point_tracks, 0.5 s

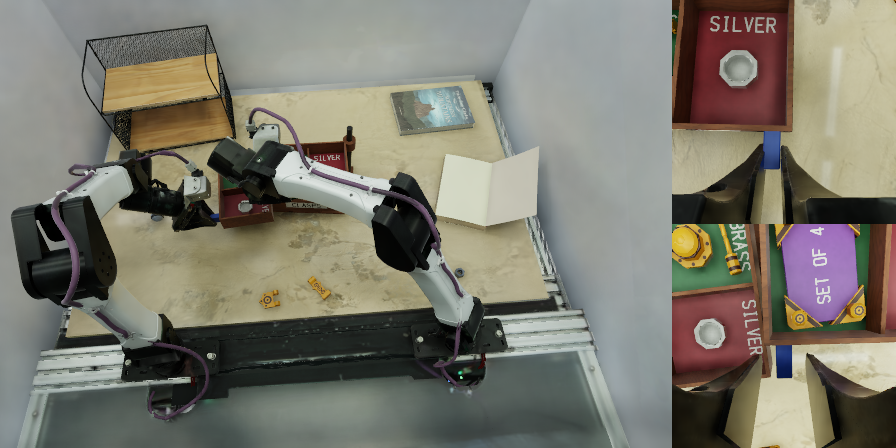R -139 -72 900, -2 -20 98, 100 -6 1, 38. L -288 -12 932, 80 14 59, 19 86 -47, 12. Camera 902, -1 -47 -88
0: (265.7, 199.4, 0.782)
1: (261.0, 192.8, 0.899)
2: (286.7, 191.4, 0.900)
10: (157.7, 210.3, 0.862)
11: (212.7, 224.6, 0.925)
12: (212.0, 212.8, 0.940)

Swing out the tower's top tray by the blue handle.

0: (265.9, 200.3, 0.787)
1: (261.3, 194.0, 0.904)
2: (286.7, 192.4, 0.904)
10: (157.7, 210.3, 0.862)
11: (212.5, 222.4, 0.927)
12: (212.1, 215.0, 0.937)
